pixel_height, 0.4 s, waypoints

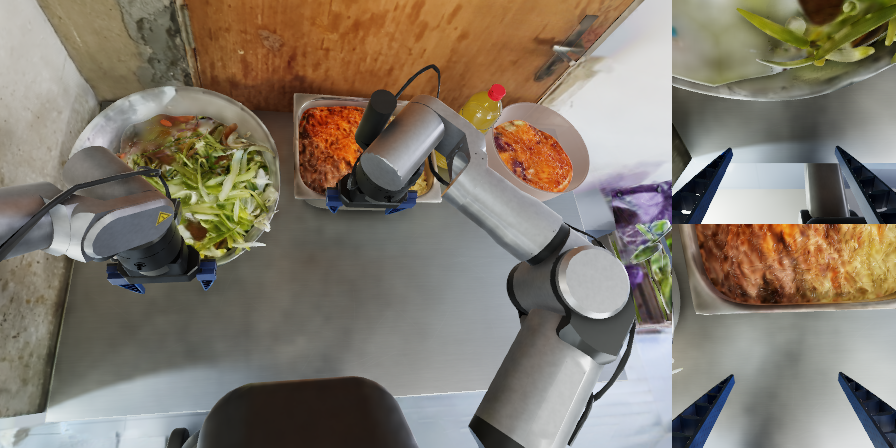R 164 697 306, -1 100 9, 100 0 4, 101. L -172 736 150, 2 99 -16, 100 -1 9, 101. Camera 886, 15 92 36, 99 -16 0

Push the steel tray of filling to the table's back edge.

done
